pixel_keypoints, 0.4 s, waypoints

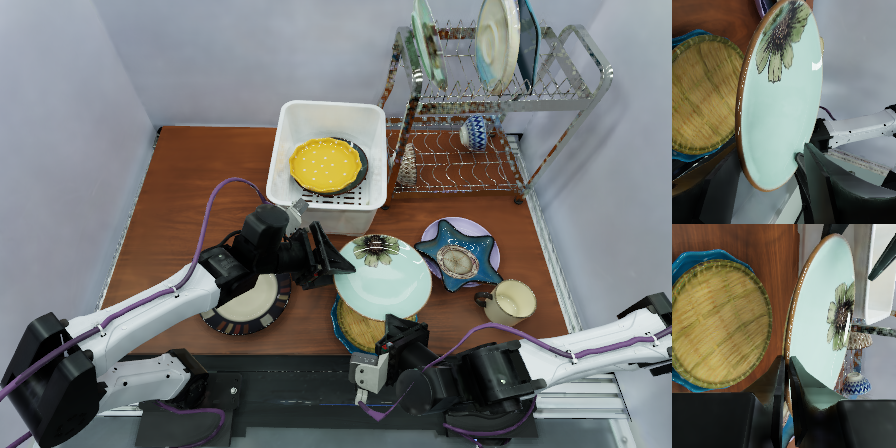R 98 183 706, -59 -32 74, 2 -93 -37, 5. L 10 93 743, 80 1 60, 53 -48 -70, 50. Camera 875, 2 -52 -85

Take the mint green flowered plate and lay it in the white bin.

R603702495552650493553637495 L451578504514560506493583509
